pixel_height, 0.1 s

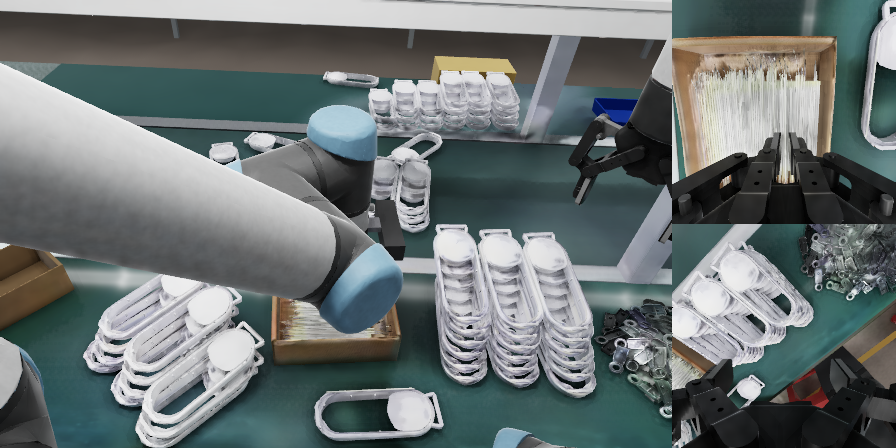R 335 330 412, -2 100 -2, 72 0 -69, 85. L 16 542 455, 0 100 1, 6 1 -100, 9. Camera 632, 2 65 76, 100 -3 0

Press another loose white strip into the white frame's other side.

R622216302 L335306082500500500501
